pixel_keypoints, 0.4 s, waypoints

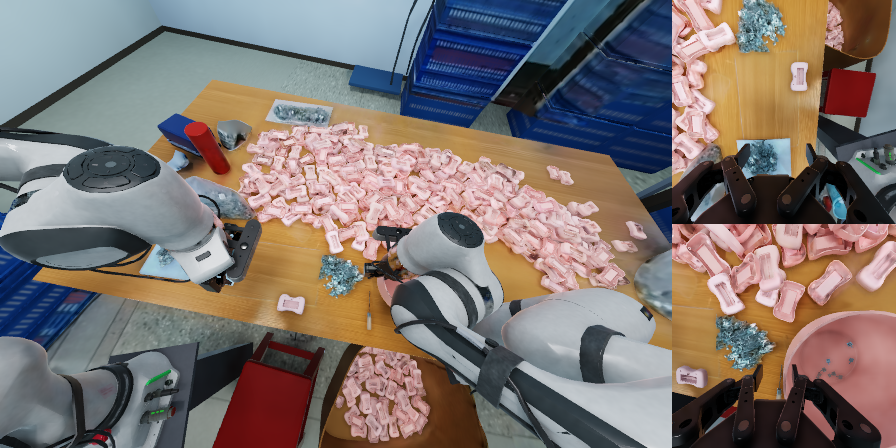R 131 164 601, -17 44 88, 98 10 14, 50. L -266 109 504, -9 48 87, -14 86 -49, 90. Camera 699, 8 -45 -89

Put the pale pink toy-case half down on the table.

R567546382529563398565567409 L379536501
